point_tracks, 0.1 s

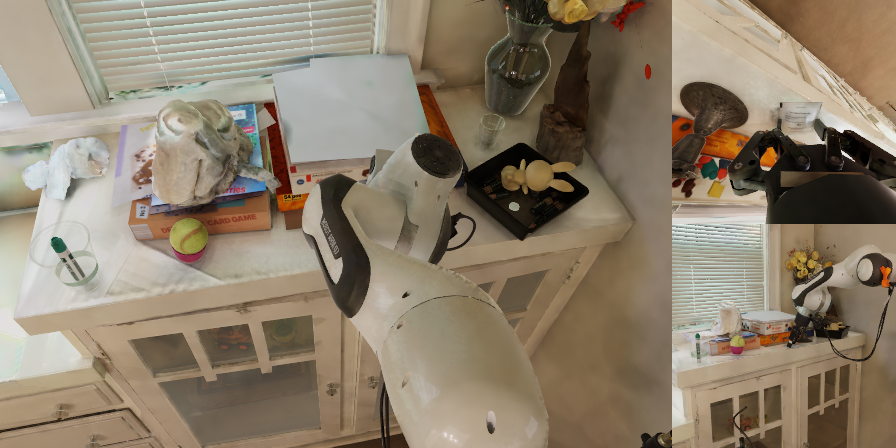R 31 31 933, -27 33 90, -73 54 -42, 62. Camera 757, 0 -63 -78
0: (375.7, 218.3, 0.824)
1: (368.9, 228.6, 0.950)
2: (336.7, 253.3, 0.916)

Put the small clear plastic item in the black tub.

0: (377.1, 210.8, 0.807)
1: (362.3, 228.7, 0.924)
2: (345.3, 241.6, 0.906)
